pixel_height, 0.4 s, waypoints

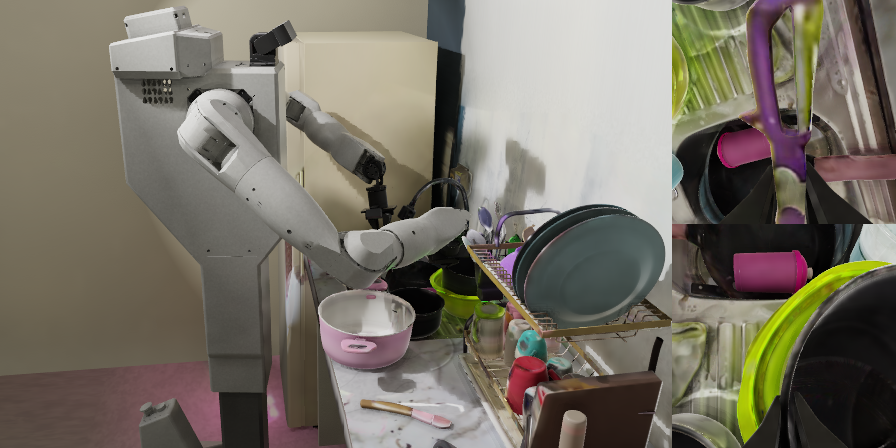R 315 776 1780, -1 82 57, 99 -6 10, 8. L 142 734 1897, 13 97 -20, -97 17 19, 18. Base. Head 0 62. Camera 906, 0 34 94, 100 0 0

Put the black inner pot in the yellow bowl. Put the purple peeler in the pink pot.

R444271112500500500492 L383237172500500500482 B500500500
